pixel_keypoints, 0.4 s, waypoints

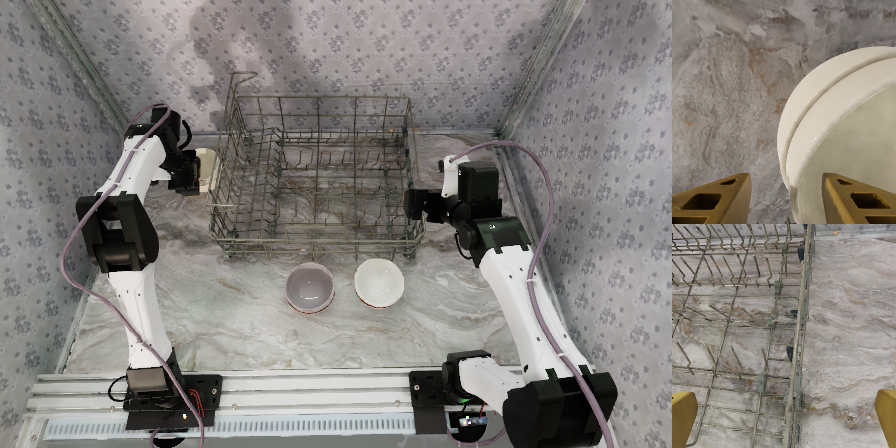R 206 -55 808, -17 -31 94, 99 -3 17, 93. L -370 -110 1020, 6 28 96, -7 -96 29, 35. Camera 902, -1 -51 -86

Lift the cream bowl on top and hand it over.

R624485500 L342409502363426501362450503
